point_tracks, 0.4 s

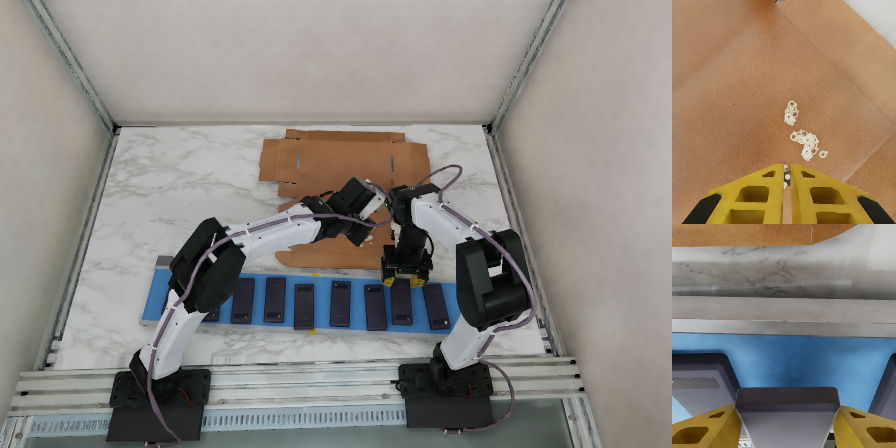R 150 137 975, -7 75 66, 100 5 5, 45. L 66 -1 1044, 39 3 92, 70 63 -32, 3. Camera 977, 4 -50 -87
0: (410.7, 246.1, 0.896)
1: (386.9, 282.4, 0.974)
2: (414.9, 283.6, 0.977)
10: (344.8, 221.8, 0.934)
11: (366.1, 226.6, 1.041)
12: (359.4, 220.7, 1.048)

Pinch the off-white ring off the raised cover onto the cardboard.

0: (412.6, 248.3, 0.900)
1: (400.5, 285.0, 0.979)
2: (409.1, 285.1, 0.979)
10: (345.9, 231.5, 0.972)
11: (365.4, 235.2, 1.080)
12: (359.7, 230.3, 1.087)
